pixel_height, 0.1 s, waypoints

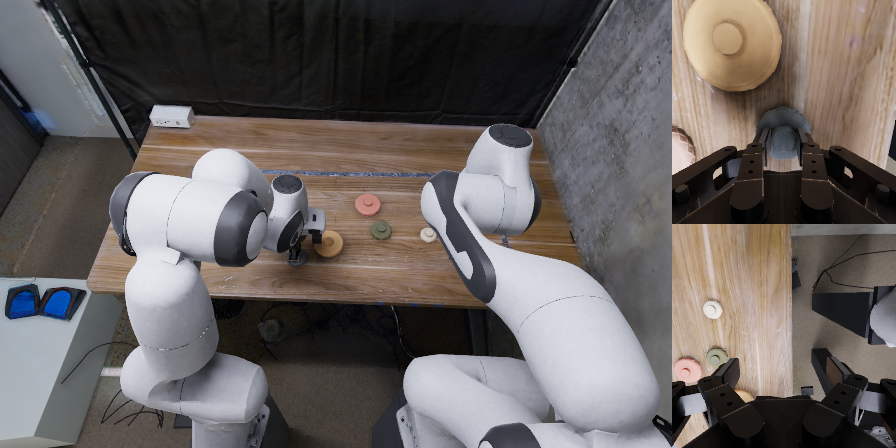R 281 797 478, -3 100 0, -5 0 -100, 85. L -93 1077 593, 1 100 0, 0 0 -100, 25. Camera 1114, 2 84 54, 100 -2 0

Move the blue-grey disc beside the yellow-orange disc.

L296252040500500500521
